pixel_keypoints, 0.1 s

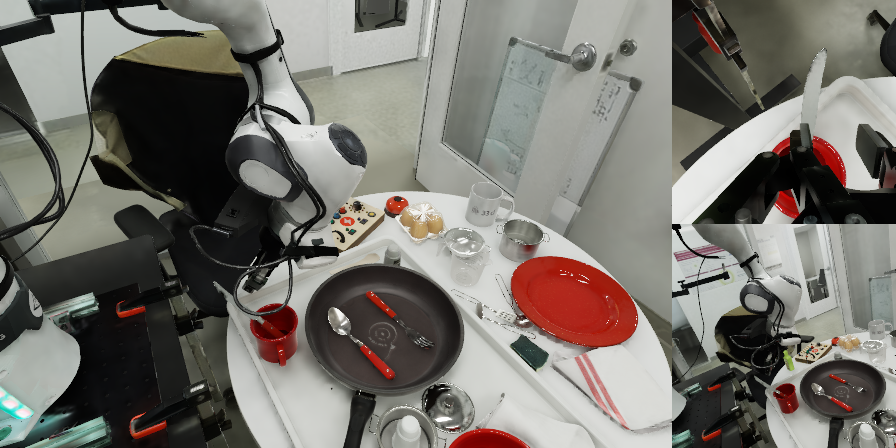R -148 98 775, -49 60 64, 22 -62 75, 39. Camera 751, 0 -77 -64

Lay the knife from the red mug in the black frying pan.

R436552509403622512419584515
